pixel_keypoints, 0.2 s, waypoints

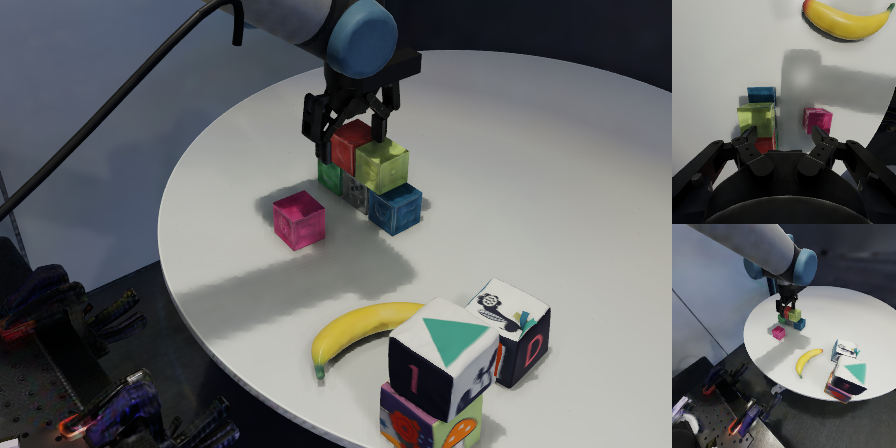R 22 -105 1096, 0 79 62, -80 37 -47, 85. Camera 719, 0 -79 -62

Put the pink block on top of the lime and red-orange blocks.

R459293476495394478426432477
